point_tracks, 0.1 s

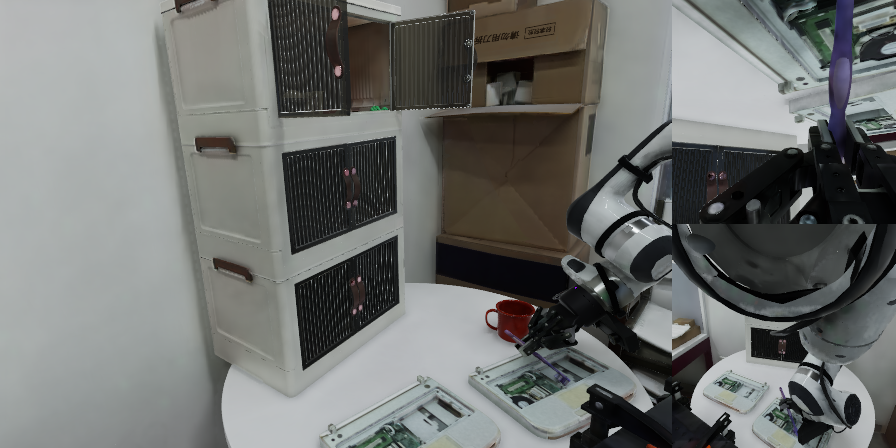R 380 250 820, -75 64 18, -4 23 -97, 13. Camera 580, -6 -96 -26
0: (574.4, 311.7, 0.798)
1: (520.5, 343.0, 0.836)
2: (527.1, 351.6, 0.804)

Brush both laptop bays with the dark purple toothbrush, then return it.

0: (560.3, 305.7, 0.831)
1: (508.8, 335.7, 0.863)
2: (512.2, 340.5, 0.844)
